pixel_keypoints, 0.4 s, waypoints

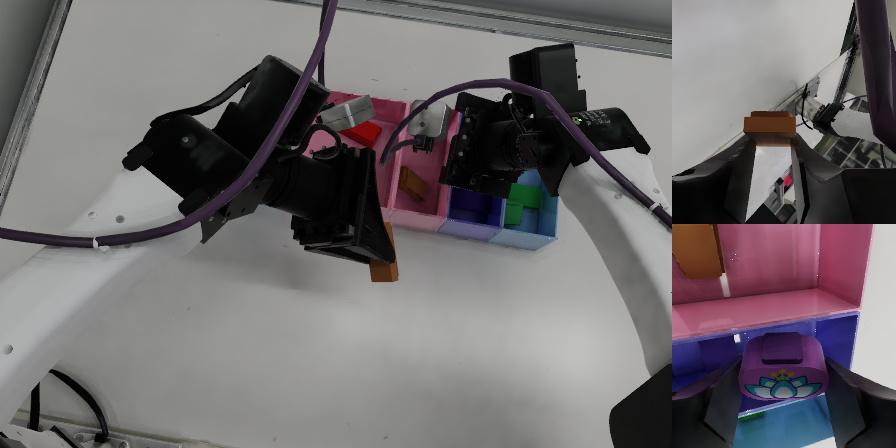R 199 -97 715, -31 -11 94, 20 -98 -5, 63. L 42 26 557, 73 26 63, 67 -9 -74, 31. Camera 746, 0 -25 -97

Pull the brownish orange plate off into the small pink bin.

R693397534632451530644349528 L452492500545535521532537480
